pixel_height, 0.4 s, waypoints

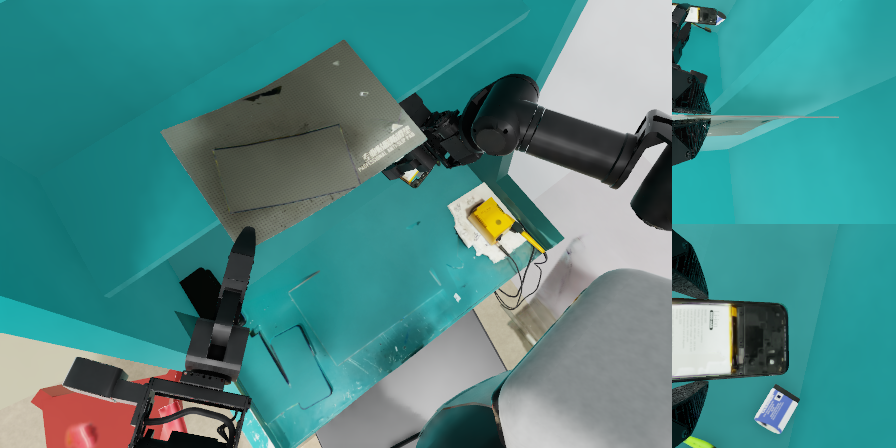R 139 991 432, -32 91 27, 63 -1 78, 72. L -103 554 137, 15 23 96, 24 -95 19, 2. Camera 1083, 0 96 27, 100 0 0

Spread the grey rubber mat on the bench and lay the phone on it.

R396156092500500500480 L262243586509518489498
